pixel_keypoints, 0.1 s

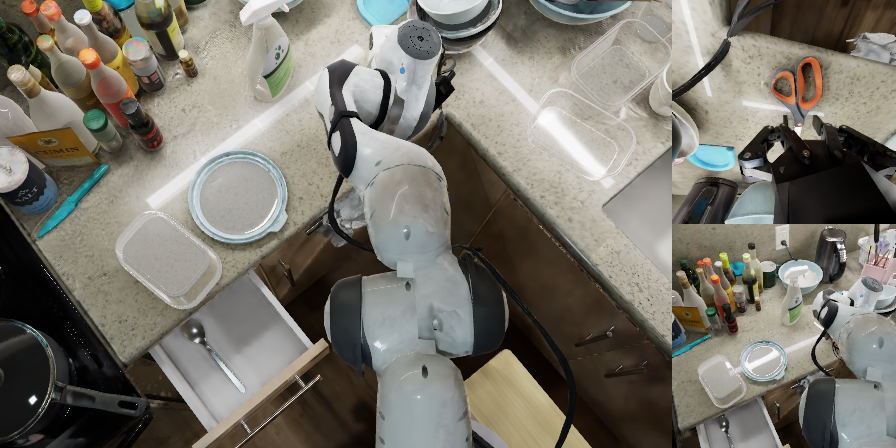R 61 -236 1359, -18 12 97, -65 73 -22, 50. Camera 1258, 0 -28 -96

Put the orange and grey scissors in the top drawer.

R545294501542303501518342501
